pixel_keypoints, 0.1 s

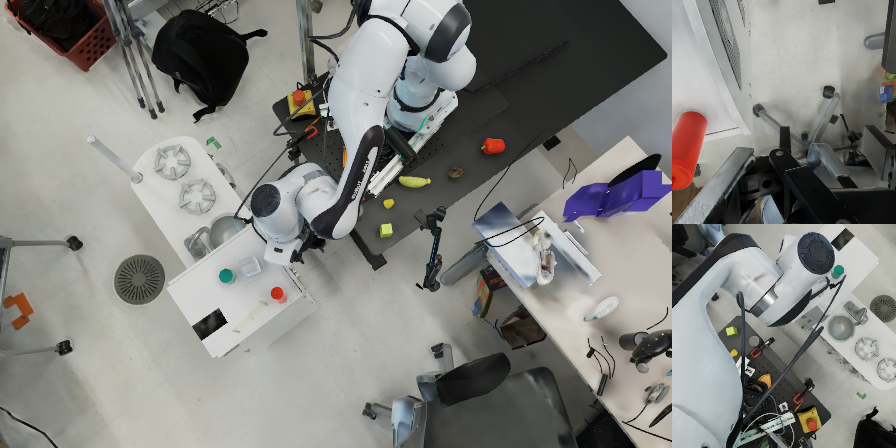R -64 78 1283, 22 36 91, 88 -47 -3, 56. Camera 2027, -1 -21 -98

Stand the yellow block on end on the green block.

R500499526490526527519512528
